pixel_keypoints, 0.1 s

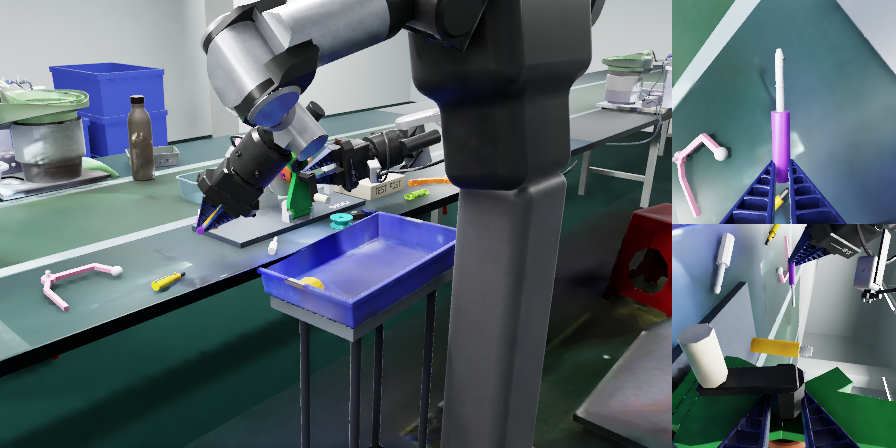R -61 -106 1384, -83 37 -43, -14 -87 -47, 24. L -252 4 1188, -63 61 48, 77 46 43, 12. Camera 473, 1 -94 -33

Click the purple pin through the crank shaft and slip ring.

R517402500473435496472422504 L423433505393490511384482515
